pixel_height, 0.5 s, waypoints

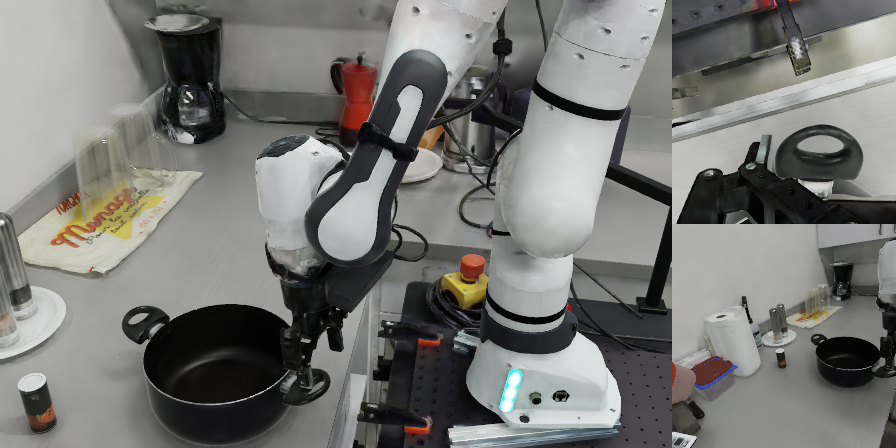R -19 689 785, 14 98 -10, -46 -3 -89, 88. Camera 834, 0 50 87, 100 0 0

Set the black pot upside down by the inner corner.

R321400082502505503499
